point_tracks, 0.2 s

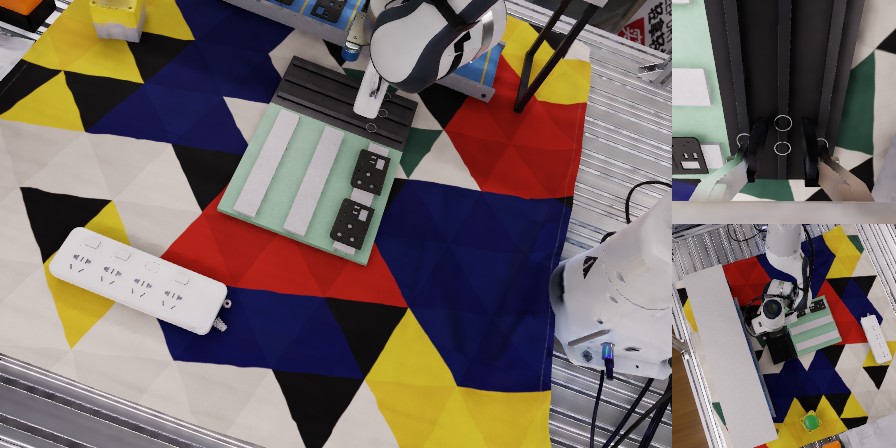R 53 -203 937, -19 45 87, 28 -82 49, 28. Camera 743, 18 -45 -87
0: (386.7, 50.2, 0.832)
1: (363.8, 112.9, 0.925)
2: (371.3, 92.0, 0.949)

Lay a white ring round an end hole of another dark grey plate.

0: (385.9, 51.9, 0.833)
1: (363.2, 113.9, 0.927)
2: (370.8, 93.4, 0.950)
